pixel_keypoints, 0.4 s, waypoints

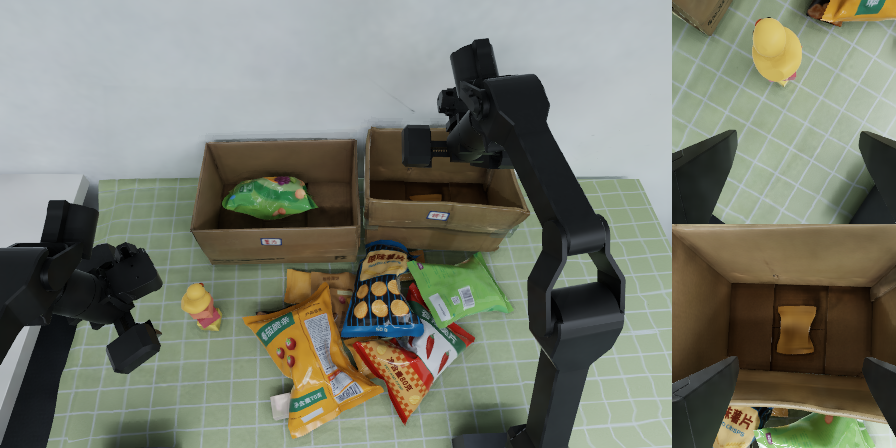R 193 -107 788, -4 15 99, 100 2 3, 76. L -292 138 711, 23 35 91, 55 73 -42, 71. Camera 878, 0 -50 -87

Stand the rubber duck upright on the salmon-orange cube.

done
